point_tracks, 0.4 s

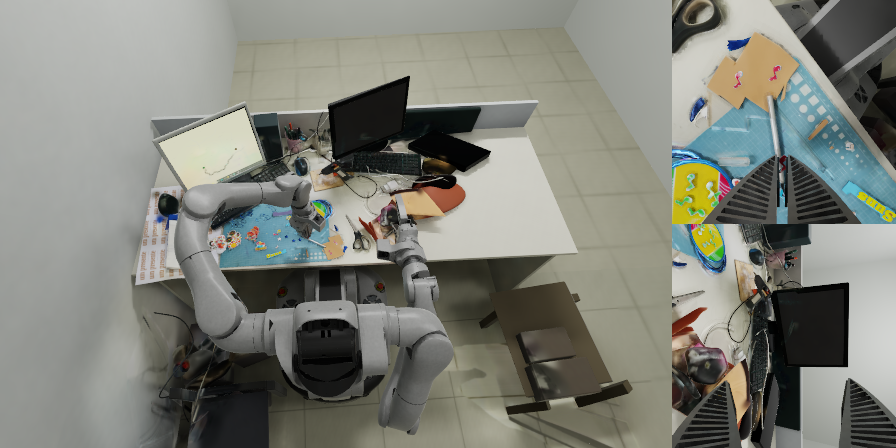R 207 -42 1201, -5 -65 76, -4 -75 -65, 119. L -117 46 1425, 3 50 87, -59 71 -39, 7. Camera 1308, -2 -50 -87
0: (403.7, 235.7, 1.110)
1: (395.4, 227.1, 1.246)
2: (398.2, 195.3, 1.155)
10: (304.1, 220.3, 1.321)
11: (305.1, 237.8, 1.420)
12: (309.2, 233.0, 1.431)

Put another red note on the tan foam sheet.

10: (328.9, 229.7, 1.311)
11: (328.5, 246.8, 1.409)
12: (331.4, 241.6, 1.420)
